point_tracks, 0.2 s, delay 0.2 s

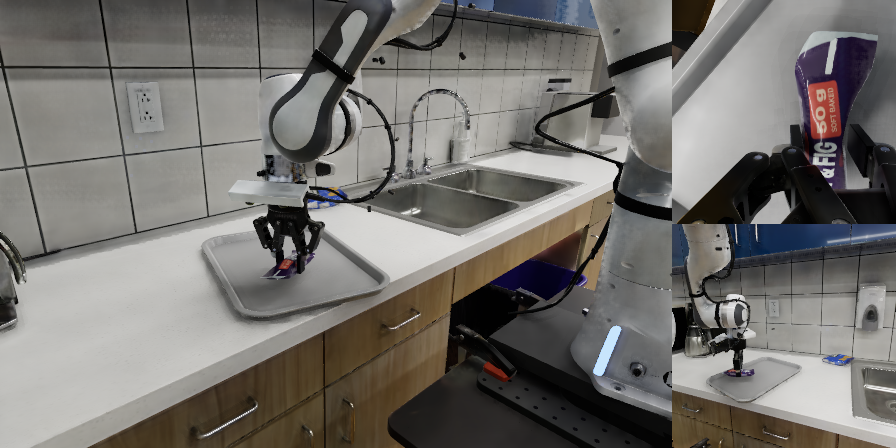R -87 79 856, 2 95 30, -95 -8 32, 39. Camera 397, 0 -95 -32
0: (287.4, 204.9, 0.820)
1: (304.7, 267.1, 0.847)
2: (276.6, 263.6, 0.866)

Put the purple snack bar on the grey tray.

0: (287.0, 214.1, 0.826)
1: (293.9, 273.9, 0.861)
2: (284.4, 272.5, 0.867)
